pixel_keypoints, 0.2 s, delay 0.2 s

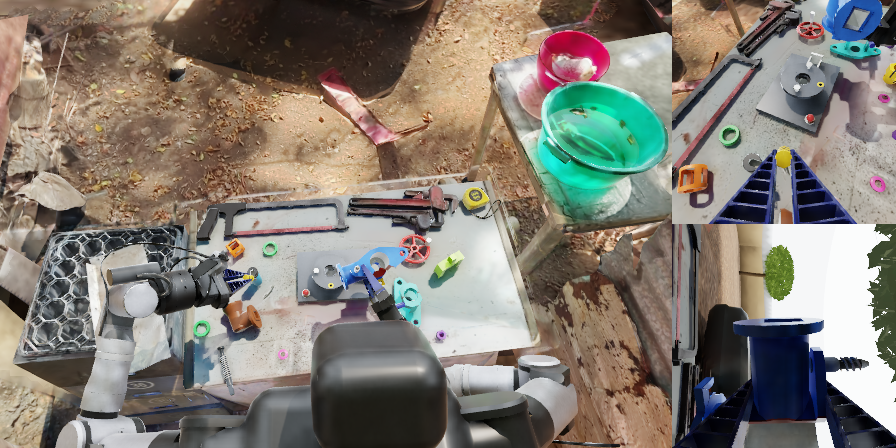R 65 115 1073, -54 -82 20, 3 -26 -97, 57. L -222 133 1075, 72 -10 68, 48 78 -39, 14. Camera 1204, -2 -44 -90

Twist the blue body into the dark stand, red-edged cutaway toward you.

R537622506506570504507561518 L366595500413585503409576497
